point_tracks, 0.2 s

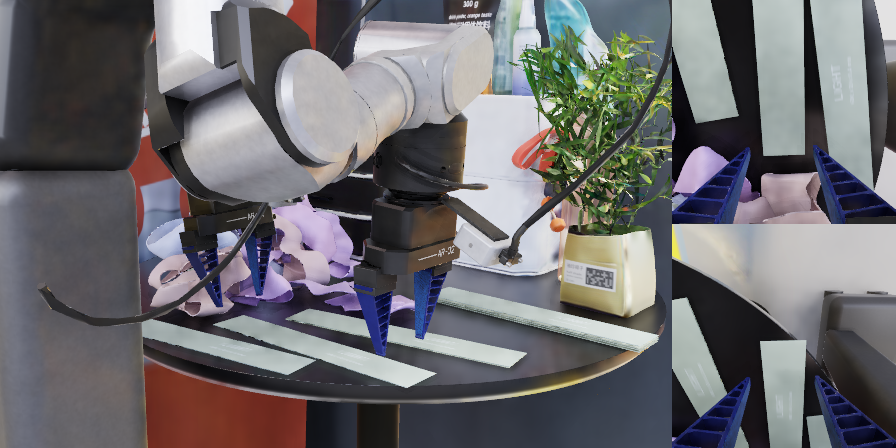R 68 117 859, 0 98 20, -67 15 -73, 64. L -118 85 1022, 18 98 4, -66 15 -73, 64. Camera 329, 0 -98 -20
0: (404.4, 224.0, 0.835)
1: (426.6, 328.3, 0.890)
2: (376.6, 349.0, 0.829)
10: (221.8, 197.0, 1.017)
11: (213.4, 301.2, 0.992)
12: (264.5, 286.6, 1.053)

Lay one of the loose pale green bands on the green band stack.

0: (404.6, 231.0, 0.836)
1: (426.9, 334.7, 0.891)
2: (377.1, 355.9, 0.830)
10: (222.0, 202.3, 1.017)
11: (214.0, 306.4, 0.993)
12: (264.4, 291.7, 1.053)
